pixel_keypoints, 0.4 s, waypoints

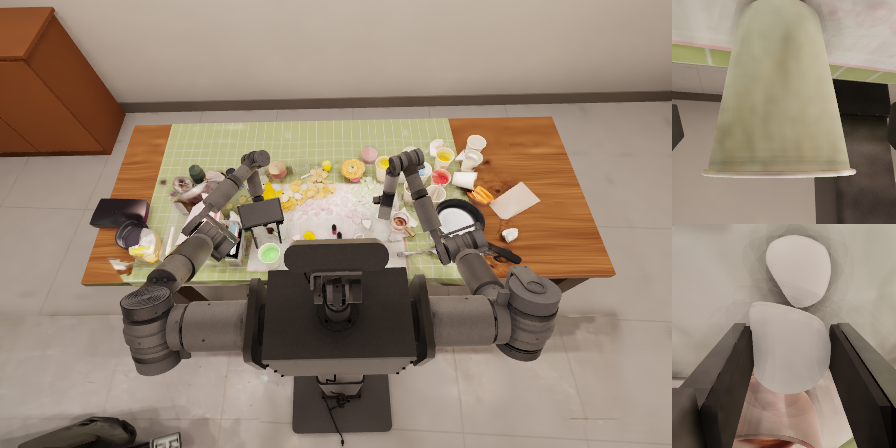R 194 -46 1392, 2 48 88, 25 -85 46, 27. L -248 68 1306, 19 96 19, 97 -21 10, 79. Camera 1255, -2 -47 -88

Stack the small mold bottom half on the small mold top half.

R553457500549487502550476498 L426480499447521500418531499
